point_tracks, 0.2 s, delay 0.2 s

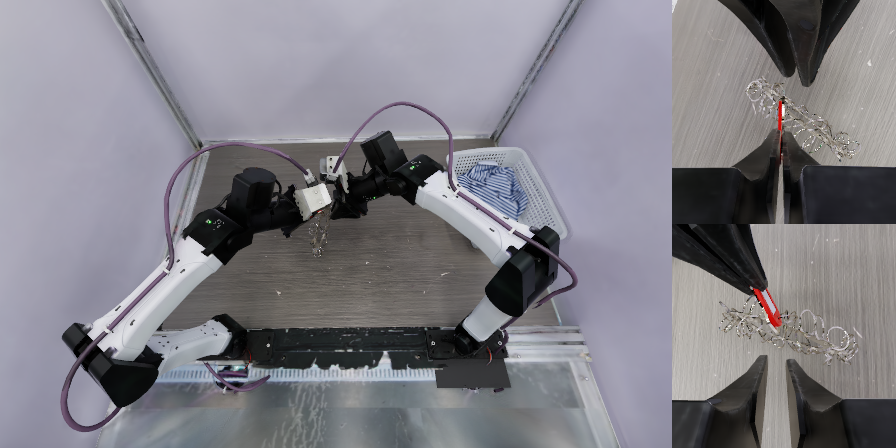R -5 -30 730, -83 31 47, -4 -87 50, 15. L -59 -25 700, 71 -17 69, 38 91 -16, 3. Camera 856, -3 -49 -87
0: (377.7, 194.7, 0.673)
1: (334.2, 218.0, 0.721)
2: (333.8, 205.9, 0.739)
10: (266.6, 221.8, 0.617)
11: (312.6, 217.9, 0.698)
12: (309.0, 208.9, 0.702)

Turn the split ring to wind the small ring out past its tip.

0: (374.2, 192.5, 0.680)
1: (330.4, 215.6, 0.724)
2: (331.4, 204.8, 0.746)
10: (266.6, 221.7, 0.617)
11: (312.4, 217.2, 0.698)
12: (309.3, 209.5, 0.701)
